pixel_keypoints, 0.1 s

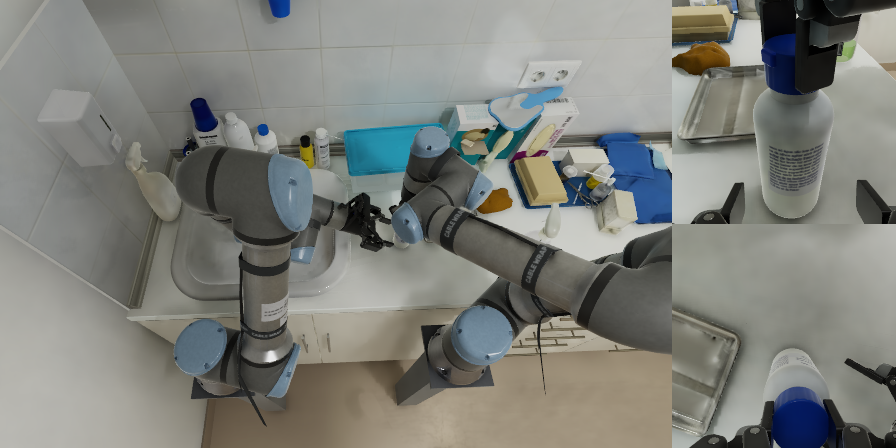R 206 -13 1032, 2 52 85, -90 38 -21, 37. L 166 29 1100, 88 28 39, -4 85 -52, 77. Camera 1015, -1 -52 -85

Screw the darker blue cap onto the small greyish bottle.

R580451487575487484569491492 L514502493548542491548496495
